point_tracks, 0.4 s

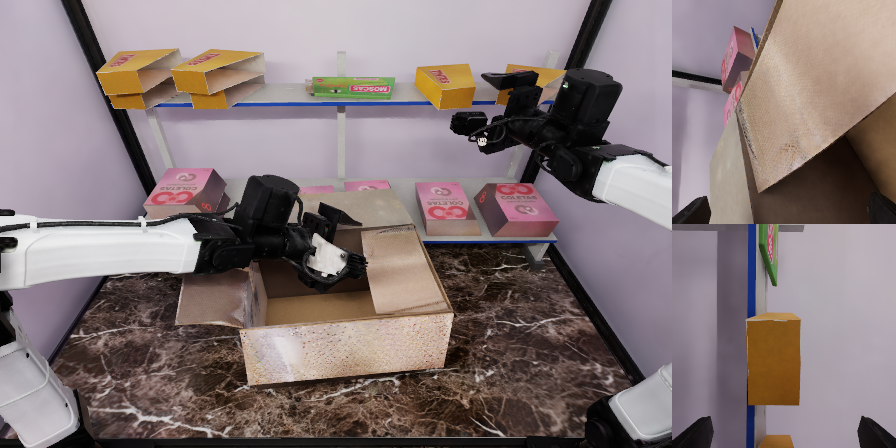R 273 -228 659, -41 -60 69, -1 -75 -66, 87. L 23 45 636, 81 11 58, -24 96 14, 91. Camera 653, -1 -76 -65
0: (533.9, 128.1, 0.577)
1: (475.3, 128.4, 0.695)
2: (490.4, 72.3, 0.624)
10: (289.6, 243.8, 0.566)
11: (341.2, 278.1, 0.644)
12: (356.0, 219.5, 0.628)

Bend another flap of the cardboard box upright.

0: (533.3, 128.7, 0.578)
1: (475.2, 129.3, 0.696)
2: (490.0, 73.5, 0.627)
10: (321.5, 251.1, 0.579)
11: (368.9, 284.0, 0.655)
12: (384.5, 226.8, 0.638)
